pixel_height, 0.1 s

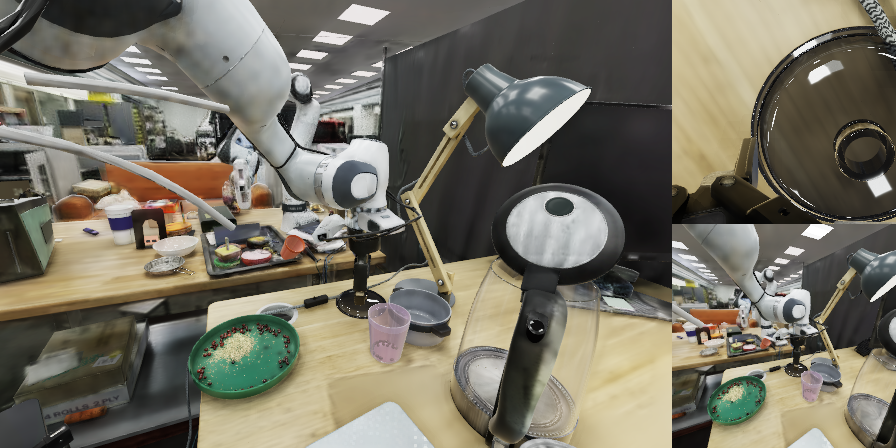R 68 353 573, 0 100 -4, 15 4 99, 89. Camera 384, 1 30 95, 100 -3 0

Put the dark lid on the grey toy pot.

R361293028505501500500
